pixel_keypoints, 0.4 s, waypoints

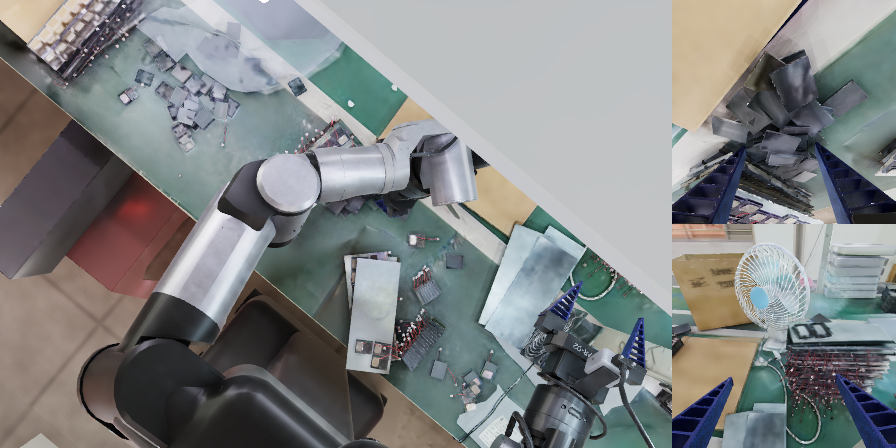R 411 122 989, 51 -82 26, 85 52 -2, 103. L 75 -76 1202, -26 5 96, 16 99 -1, 70. Camera 1228, 0 -1 -100

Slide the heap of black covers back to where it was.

L561423506540461506536408505
